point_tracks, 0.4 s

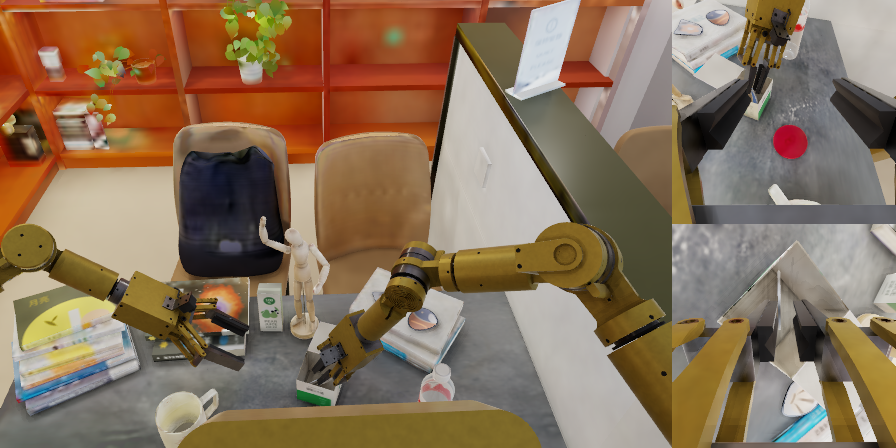R -30 315 1085, -37 55 75, -43 -82 39, 14. L -168 221 925, 81 48 34, 5 52 -85, 71. Camera 1014, 1 -76 -65
0: (343.3, 353.1, 0.995)
1: (325.0, 381.0, 1.079)
2: (318.4, 366.3, 1.092)
10: (181.4, 319.3, 0.884)
11: (239.6, 366.3, 0.886)
12: (245.0, 329.4, 0.963)

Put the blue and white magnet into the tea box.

0: (346.9, 350.5, 0.982)
1: (328.2, 379.2, 1.065)
2: (321.1, 363.5, 1.079)
10: (181.5, 319.5, 0.884)
11: (239.7, 366.4, 0.886)
12: (245.1, 329.4, 0.963)
